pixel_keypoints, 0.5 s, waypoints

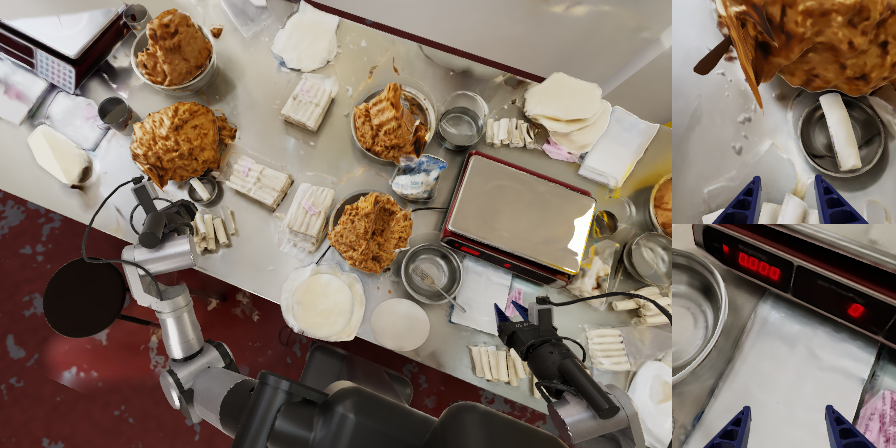R 419 200 850, -12 -51 85, 99 -13 7, 44. L -420 -50 900, -31 -44 84, 89 -45 9, 33. Camera 992, 0 -22 -98

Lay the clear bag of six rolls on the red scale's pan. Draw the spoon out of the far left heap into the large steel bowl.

R715682495682617501713633494 L287513486311469481294474484
